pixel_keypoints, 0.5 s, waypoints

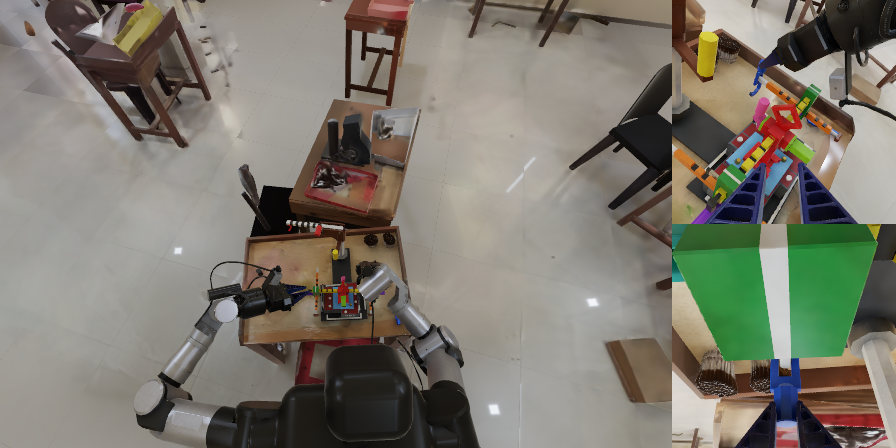R 135 166 1268, 3 2 100, -100 -1 3, 14. L -106 228 1088, 85 -15 51, 51 49 -70, 22. Camera 1338, -2 -50 -87

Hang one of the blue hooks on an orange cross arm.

R536571495536565495531565495 L437612500473606497466591503
